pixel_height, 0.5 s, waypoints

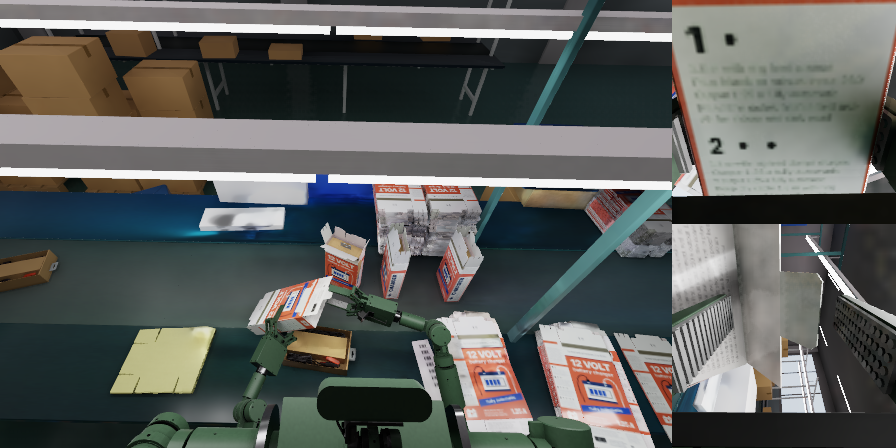R -5 897 531, -95 -5 31, 6 -100 1, 69. L -158 1060 551, 29 5 95, -63 -74 23, 68. Camera 1292, 1 72 69, 100 -1 0

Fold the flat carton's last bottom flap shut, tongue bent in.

R331295395500500500459 L289313231500500500489
